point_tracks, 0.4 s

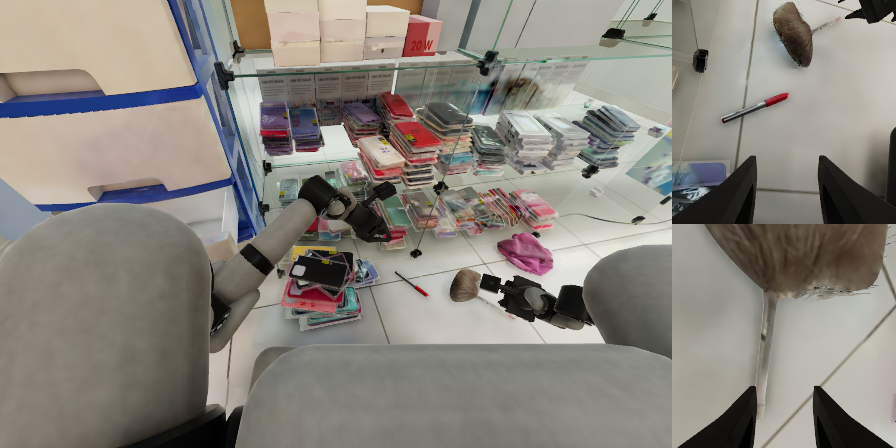R 491 217 696, 6 30 95, 41 -88 25, 30. L 128 28 625, 74 46 49, 26 47 -84, 33. Base. Camera 727, 0 -69 -72
0: (533.4, 298.1, 0.581)
1: (501.4, 306.1, 0.690)
2: (505.4, 290.0, 0.702)
10: (352.4, 212.6, 0.567)
11: (389.2, 240.0, 0.603)
12: (380.4, 229.8, 0.647)
base: (0.000, 0.000, 0.000)

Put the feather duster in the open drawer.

0: (541.2, 301.2, 0.583)
1: (508.3, 310.3, 0.689)
2: (512.9, 294.5, 0.702)
10: (352.4, 212.6, 0.567)
11: (389.3, 240.1, 0.602)
12: (380.3, 229.7, 0.648)
